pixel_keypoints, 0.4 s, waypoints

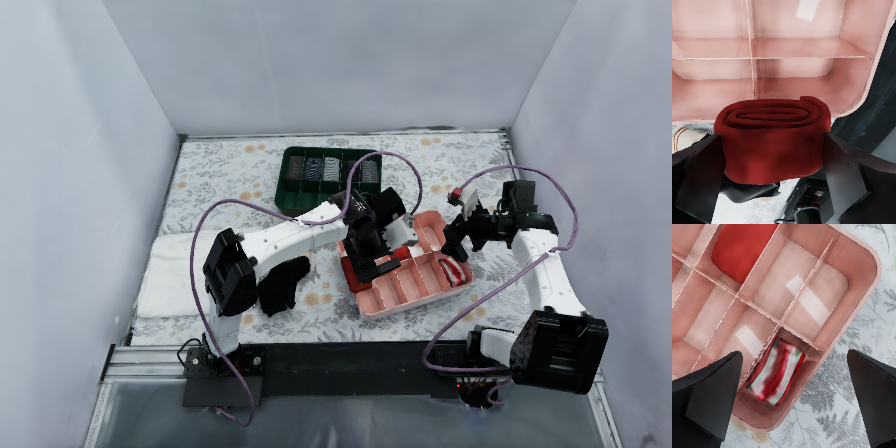R 292 32 918, -55 -2 83, 64 -66 40, 84. L 61 105 891, 27 49 83, 31 77 -56, 74. Camera 967, -3 -51 -86

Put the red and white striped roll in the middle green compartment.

R662517495611548489622502491 L492492502513548506506504497
